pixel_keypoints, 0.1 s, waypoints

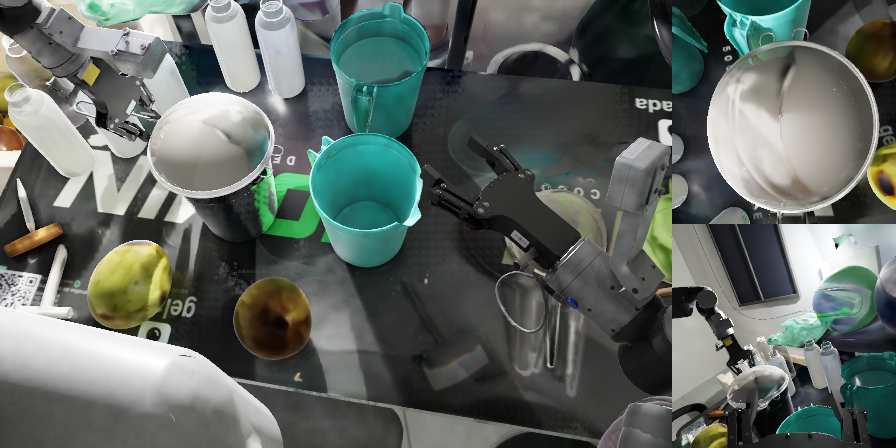R 123 -63 586, -67 -66 34, 72 -46 52, 69. L -265 -140 812, 37 42 83, -34 89 -30, 27. Camera 864, -6 -42 -90

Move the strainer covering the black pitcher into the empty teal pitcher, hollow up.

R714525500591437498647381502 L252271502310362507315344497
